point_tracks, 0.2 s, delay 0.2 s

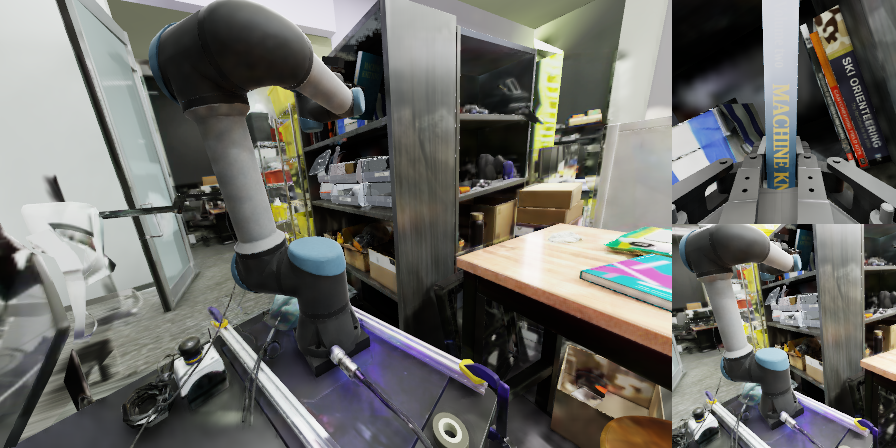R 87 -530 867, 76 -25 61, 64 50 -59, 19. Camera 322, -12 -96 -24
0: (334.9, 85.2, 0.794)
1: (354.7, 88.6, 0.878)
2: (361.6, 89.9, 0.855)

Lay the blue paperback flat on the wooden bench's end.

0: (306.4, 83.9, 0.744)
1: (335.9, 86.6, 0.805)
2: (338.6, 87.4, 0.791)
